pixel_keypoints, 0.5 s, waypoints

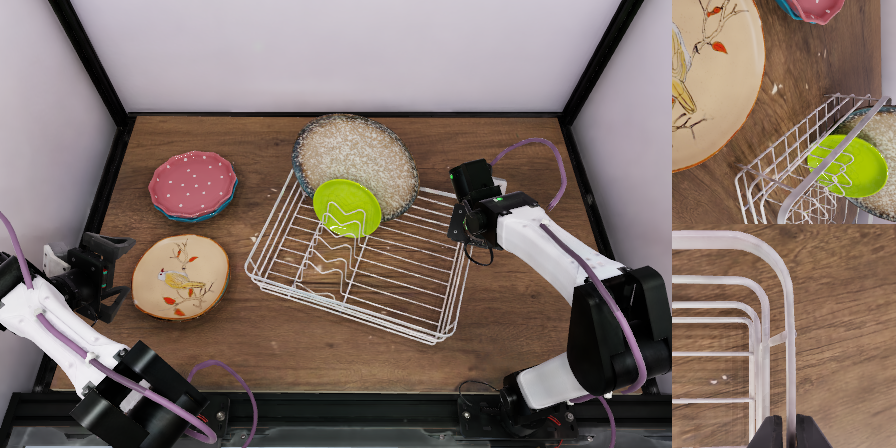R 275 12 964, 20 8 98, 95 24 -22, 4. L -353 72 819, 35 -25 90, 25 -90 -35, 87. Camera 935, -1 -54 -84

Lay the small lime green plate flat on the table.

R639500500627505500636508502 L230605500294520499287606501
